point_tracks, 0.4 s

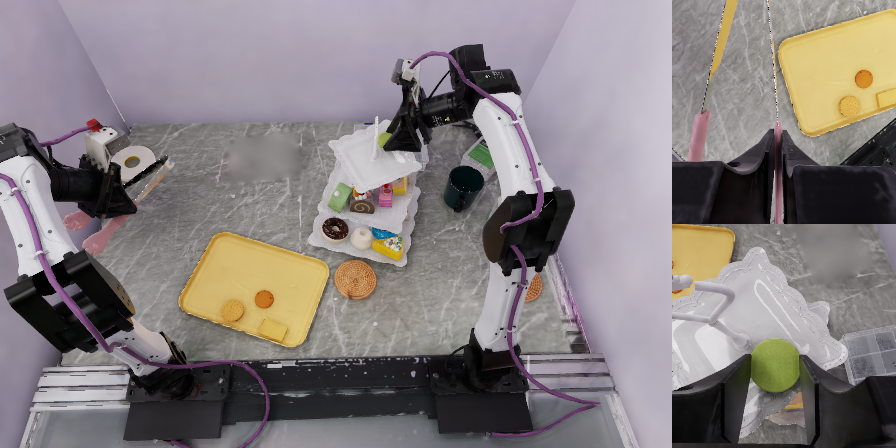R 110 -179 882, -88 12 46, 18 -82 55, 43. L -392 -35 819, 49 -3 87, 80 41 -44, 5. Camera 941, 2 -53 -85
0: (447.7, 123.6, 0.826)
1: (387.7, 147.9, 0.865)
2: (391.0, 126.1, 0.899)
10: (64.8, 204.7, 0.715)
11: (134.4, 208.1, 0.813)
12: (126.6, 203.0, 0.824)

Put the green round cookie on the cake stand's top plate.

0: (446.3, 123.0, 0.829)
1: (387.9, 138.0, 0.883)
2: (389.3, 131.0, 0.893)
10: (64.8, 204.7, 0.715)
11: (133.5, 207.5, 0.814)
12: (127.4, 203.4, 0.823)
